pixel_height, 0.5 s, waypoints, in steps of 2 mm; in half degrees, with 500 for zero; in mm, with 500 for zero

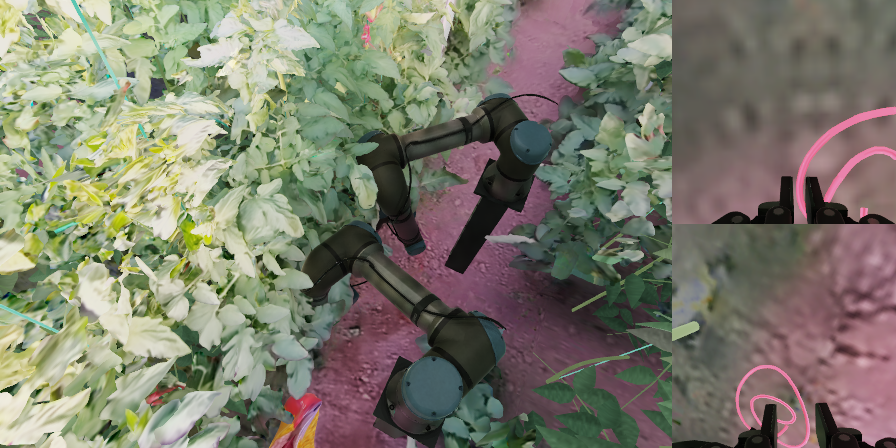R 84 1560 767, -27 95 -14, 96 26 -7, 28. L -30 1699 616, 1 100 0, 51 -1 86, 11. Camera 1715, 0 86 50, 100 0 0

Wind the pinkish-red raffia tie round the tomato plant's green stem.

R355253078500500500499 L329297007500499501501
